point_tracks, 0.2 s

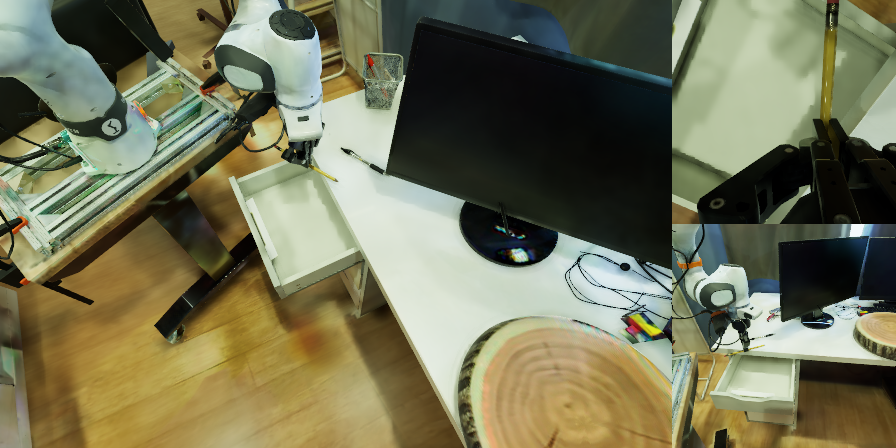R -71 -147 856, 0 46 89, 56 -74 38, 7. Camera 733, -1 -45 -89
0: (301.8, 125.6, 0.749)
1: (302.6, 165.3, 0.851)
2: (309.4, 157.5, 0.861)

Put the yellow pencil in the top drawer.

0: (288.4, 134.4, 0.744)
1: (292.0, 171.7, 0.847)
2: (297.0, 165.7, 0.855)
